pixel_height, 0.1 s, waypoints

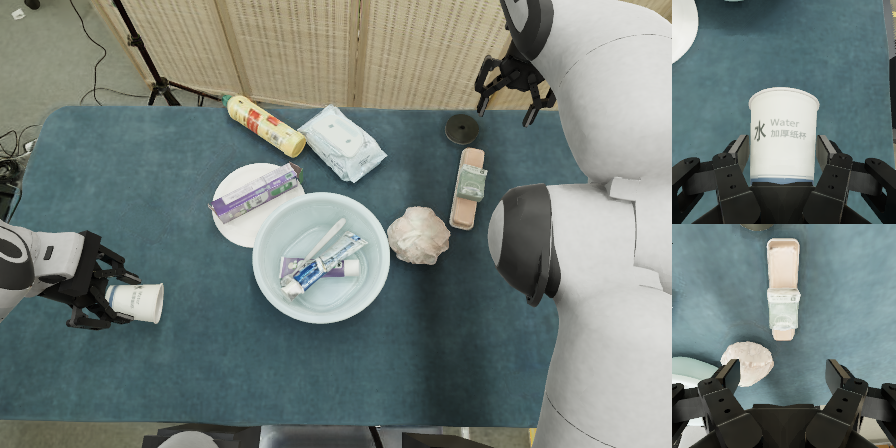R 320 647 484, -13 88 -45, 96 0 -27, 75. L -361 742 159, 42 90 -9, 4 -12 -99, 60. Camera 860, 1 93 38, 100 -1 0

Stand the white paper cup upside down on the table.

R504115214500500500501 L139295119496491563501
